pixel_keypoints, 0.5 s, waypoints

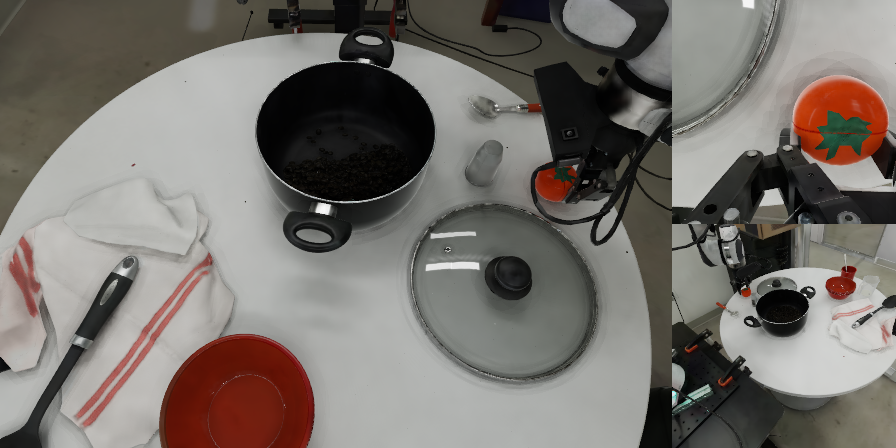R 342 -62 639, 0 46 89, 5 -89 46, 52. Camera 560, 0 -46 -89

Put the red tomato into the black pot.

R793282361741399399736370373
